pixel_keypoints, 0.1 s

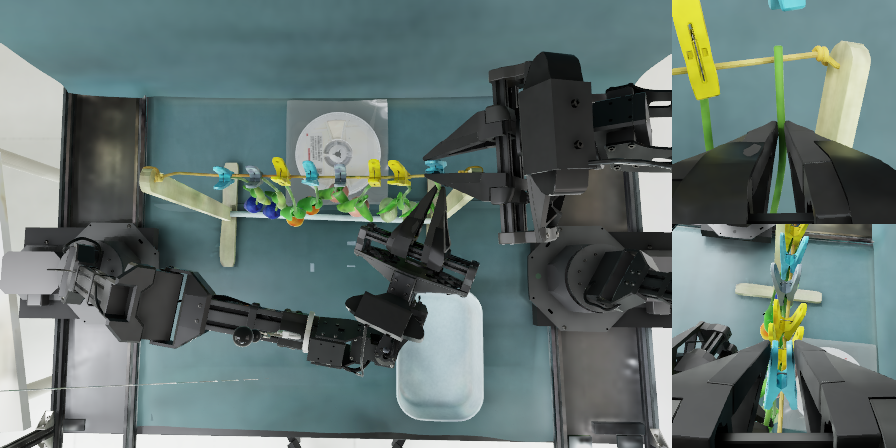R 100 -57 455, -79 6 61, -6 -100 2, 12. L 121 -31 569, 27 -93 -24, 89 34 -30, 3. Camera 975, -3 -10 -99

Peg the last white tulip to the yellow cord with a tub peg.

R727384515597436513595395514 L569590505606462505591454503
